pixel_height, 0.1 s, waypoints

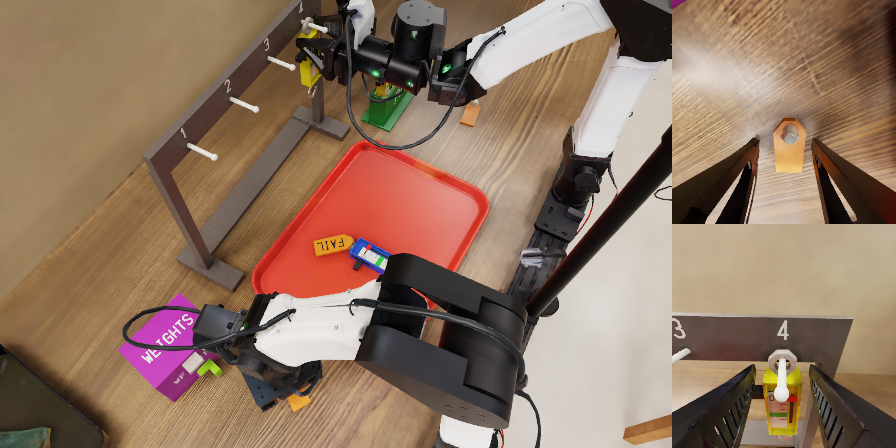R -40 518 664, -87 -1 49, 49 -2 87, 55. L -77 780 177, 0 100 0, 86 0 51, 53. Camera 794, 0 86 51, 100 0 0

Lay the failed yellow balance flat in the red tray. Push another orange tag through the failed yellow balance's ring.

R311035273499500499498 L288382012500500499501
